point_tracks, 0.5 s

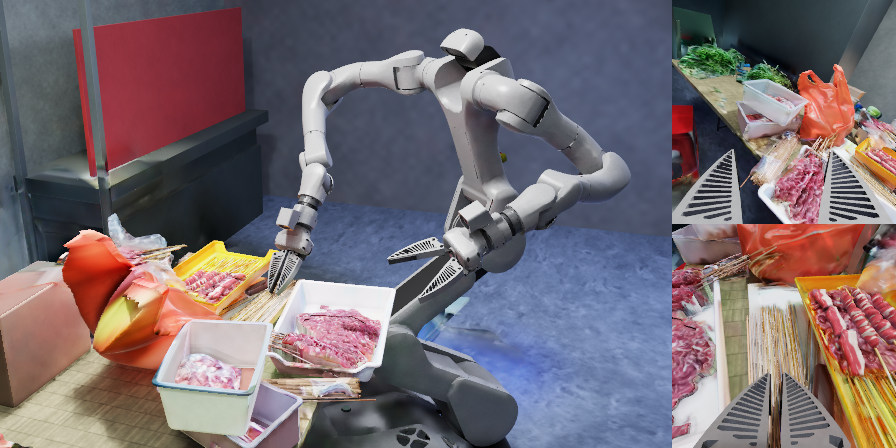R -160 172 1930, -33 89 -33, -88 -16 44, 14. L 149 113 1518, -87 46 -17, -43 -57 70, 116. Camera 874, 0 -94 -34
0: (291.1, 248.1, 1.969)
1: (280.8, 290.0, 1.922)
2: (270.1, 287.5, 1.937)
10: (456.1, 251.7, 1.538)
11: (391.6, 258.6, 1.566)
12: (424.3, 299.4, 1.470)

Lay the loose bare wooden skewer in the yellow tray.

0: (291.5, 250.7, 1.971)
1: (281.5, 292.7, 1.924)
2: (270.8, 290.2, 1.938)
10: (456.1, 251.6, 1.538)
11: (391.5, 258.6, 1.566)
12: (424.3, 299.3, 1.470)
